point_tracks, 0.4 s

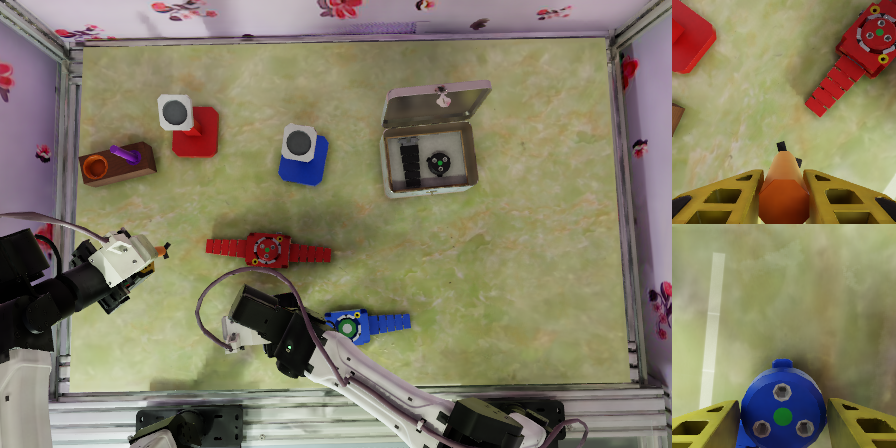R -122 186 811, -35 16 92, -16 -98 11, 42. L -314 50 695, 38 -33 86, 60 80 5, 18. Camera 862, 0 -9 -100
0: (287.3, 325.3, 0.701)
1: (274.3, 338.0, 0.808)
2: (269.7, 305.4, 0.815)
10: (77.2, 289.1, 0.591)
11: (150.7, 264.1, 0.695)
12: (136.3, 245.7, 0.694)

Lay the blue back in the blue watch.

0: (326.1, 335.7, 0.670)
1: (299.7, 334.6, 0.778)
2: (303.1, 309.0, 0.782)
10: (77.2, 289.1, 0.591)
11: (147.9, 260.5, 0.695)
12: (139.0, 249.2, 0.694)
